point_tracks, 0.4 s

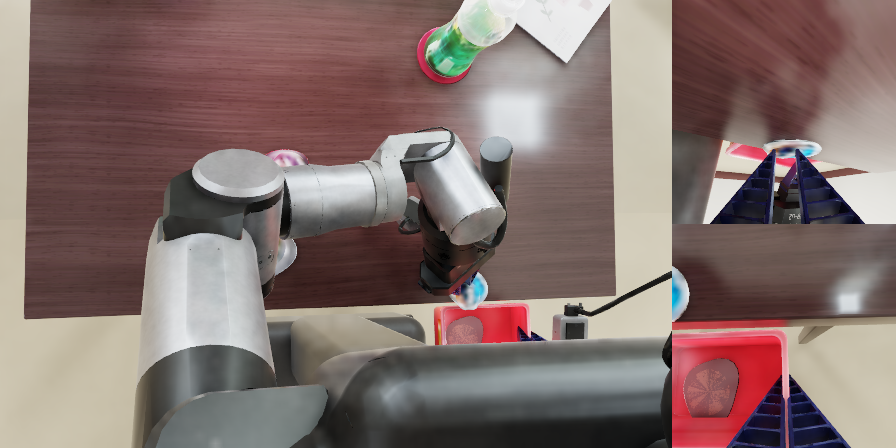R 302 173 959, -18 -47 87, 98 -2 19, 5. L 191 93 898, 19 46 87, 75 -64 18, 22. Camera 865, 18 -6 -98
0: (559.8, 382.8, 0.855)
1: (515.6, 331.3, 0.957)
2: (529.6, 330.5, 0.961)
10: (461.4, 251.9, 0.794)
11: (471.5, 276.1, 0.902)
12: (451.9, 294.2, 0.895)

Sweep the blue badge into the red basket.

0: (559.9, 382.8, 0.855)
1: (516.9, 331.2, 0.957)
2: (528.3, 330.6, 0.961)
10: (471.6, 263.2, 0.796)
11: (480.4, 285.7, 0.904)
12: (460.9, 303.9, 0.897)
